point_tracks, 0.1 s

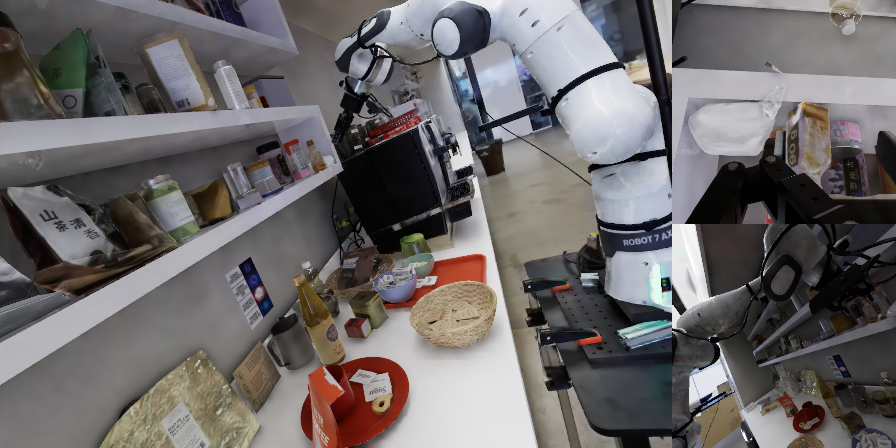R 2 -297 1228, -38 85 38, -25 30 -92, 68. Camera 552, -37 -91 -20
0: (349.8, 108.5, 1.183)
1: (339.6, 140.2, 1.268)
2: (333.5, 142.1, 1.188)

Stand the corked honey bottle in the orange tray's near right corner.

0: (346.6, 101.2, 1.186)
1: (335.2, 132.7, 1.271)
2: (329.4, 134.1, 1.191)
